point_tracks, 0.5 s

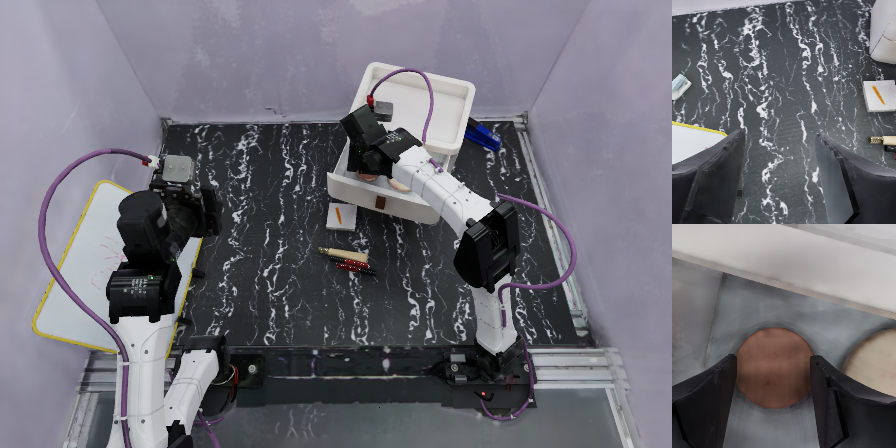R 80 -145 996, 4 -24 97, 99 10 -1, 53. L -250 -44 780, 13 -66 74, 99 12 -7, 54. Camera 975, -1 -50 -87
0: (371.3, 169.9, 0.880)
1: (354.1, 162.8, 0.997)
2: (384.0, 165.7, 0.996)
10: (178.2, 245.3, 0.692)
11: (223.3, 203.3, 0.777)
12: (185.7, 198.9, 0.783)

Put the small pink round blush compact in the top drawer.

0: (372.3, 166.1, 0.879)
1: (356.5, 158.7, 0.994)
2: (380.0, 161.3, 0.995)
10: (178.2, 245.3, 0.692)
11: (223.4, 203.3, 0.778)
12: (185.6, 199.0, 0.783)
